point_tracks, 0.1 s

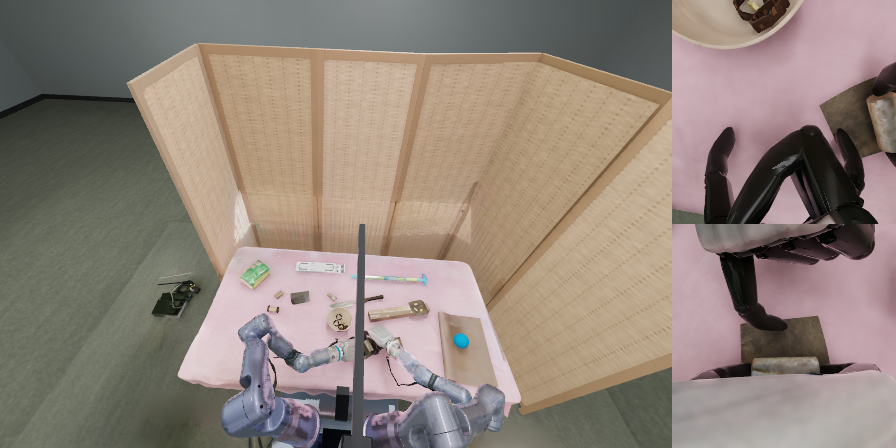R 150 546 1172, -50 74 45, -42 -66 62, 49, tips -11 90 121, -24 132 139, -28 80 91, -40 81 72, -56 80 65. L 58 559 1155, -12 69 71, 99 3 13, 97, tips 38 69 132, 49 153 131, 42 81 77, 52 80 59, 66 80 48. Camera 1233, 2 -70 -72
0: (385.3, 331.0, 1.118)
1: (373.5, 353.4, 1.151)
2: (365.8, 338.6, 1.194)
3: (-0.011, 0.090, 0.121)
4: (-0.024, 0.132, 0.139)
5: (-0.028, 0.080, 0.091)
6: (-0.040, 0.081, 0.072)
7: (-0.056, 0.080, 0.065)
10: (353.5, 340.5, 1.070)
11: (362.1, 350.4, 1.163)
12: (335.9, 351.2, 1.147)
13: (0.038, 0.069, 0.132)
14: (0.049, 0.153, 0.131)
15: (0.042, 0.081, 0.077)
16: (0.052, 0.080, 0.059)
17: (0.066, 0.080, 0.048)

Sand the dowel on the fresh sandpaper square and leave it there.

0: (387.5, 329.6, 1.123)
1: (374.7, 349.8, 1.162)
2: (369.2, 339.3, 1.193)
4: (-0.024, 0.131, 0.139)
5: (-0.029, 0.080, 0.091)
10: (353.5, 340.5, 1.070)
11: (362.7, 350.4, 1.163)
12: (335.3, 351.3, 1.147)
15: (0.042, 0.081, 0.076)
